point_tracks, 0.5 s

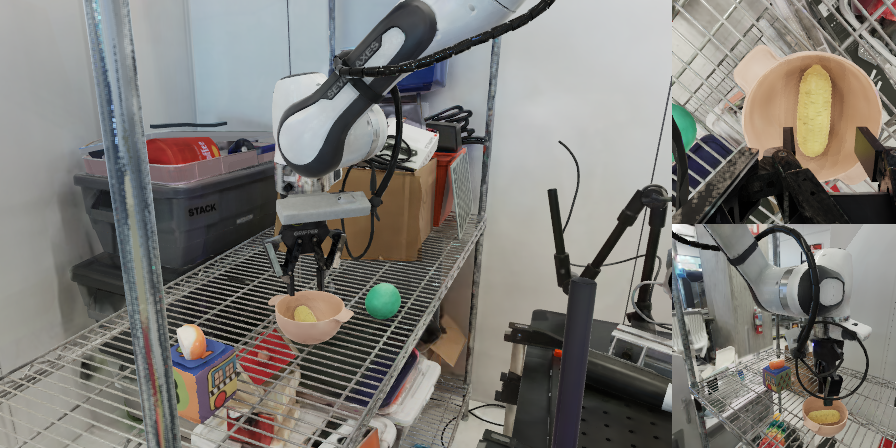R -51 106 876, 1 95 31, -94 11 -32, 49. Camera 469, 0 -95 -31
0: (304.1, 219.2, 0.839)
1: (325.0, 283.2, 0.887)
2: (286.5, 289.4, 0.865)

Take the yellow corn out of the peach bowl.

0: (304.9, 220.1, 0.838)
1: (325.5, 284.2, 0.886)
2: (287.4, 290.3, 0.864)
